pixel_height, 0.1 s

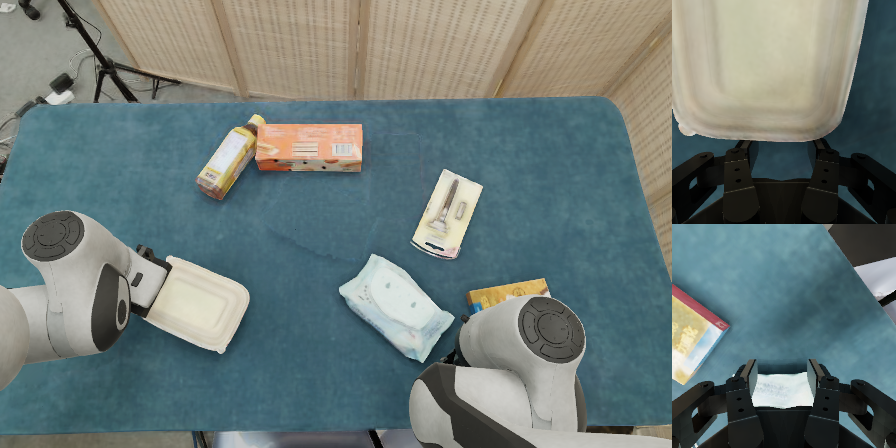R 208 791 80, -4 100 4, -65 0 -76, 46. L -369 819 191, -9 100 2, -35 -1 -94, 45. Camera 867, 0 93 37, 100 0 0

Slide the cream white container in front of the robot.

R457350075500500500499 L159302050501495500500
